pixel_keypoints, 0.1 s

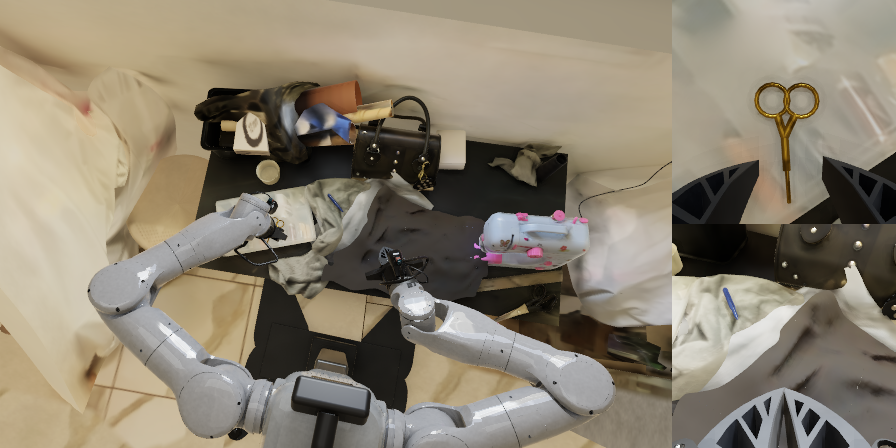R 136 78 1067, -18 -53 83, 97 -24 6, 0. L -204 24 1198, 4 16 99, 90 42 -10, 50. Camera 1248, 0 -24 -97

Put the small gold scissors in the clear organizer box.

R535584518519545516526542516 L426502500444518500425503500
